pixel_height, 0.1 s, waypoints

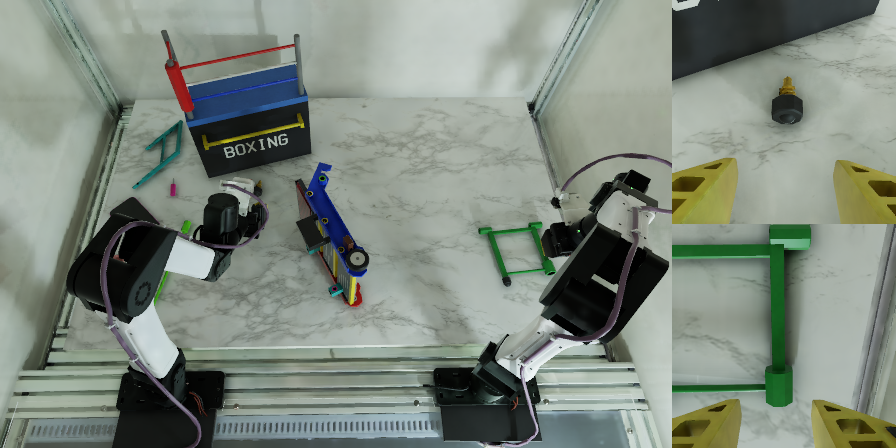R 480 865 442, -2 98 21, 99 0 12, 34. L -199 898 569, 15 50 85, 99 0 -17, 48. Camera 946, 0 87 50, 100 -1 0

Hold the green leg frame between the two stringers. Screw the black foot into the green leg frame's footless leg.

R560247081501499501499 L253199029501500499499
